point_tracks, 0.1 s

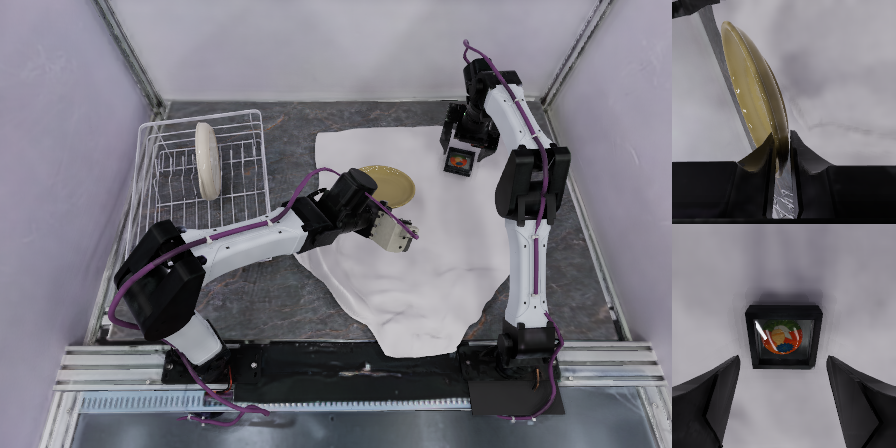R 326 -186 1056, 9 24 97, 96 25 -15, 82. L 65 -44 882, 55 -12 83, -28 90 32, 9. Camera 890, -1 -49 -87
0: (473.8, 130.2, 0.940)
1: (443.3, 147.4, 1.064)
2: (483.1, 156.1, 1.048)
10: (335.5, 208.4, 0.783)
11: (364.2, 209.5, 0.886)
12: (368.4, 197.0, 0.877)

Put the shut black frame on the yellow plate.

0: (473.6, 130.3, 0.939)
1: (442.9, 147.7, 1.062)
2: (482.9, 156.4, 1.047)
10: (368.1, 218.1, 0.826)
11: (394.9, 211.7, 0.925)
12: (398.8, 204.5, 0.915)
